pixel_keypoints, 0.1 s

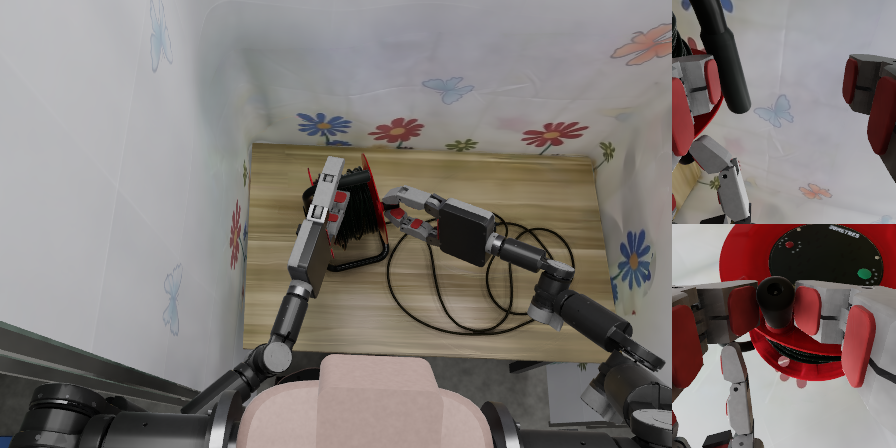R 124 -51 1376, -80 -34 50, 13 71 70, 22. L 7 -100 1266, 29 -84 46, -7 -50 -86, 106. Camera 1531, 1 -35 -94

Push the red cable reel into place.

R594496500550463502551479498 L486499499500406499505454499
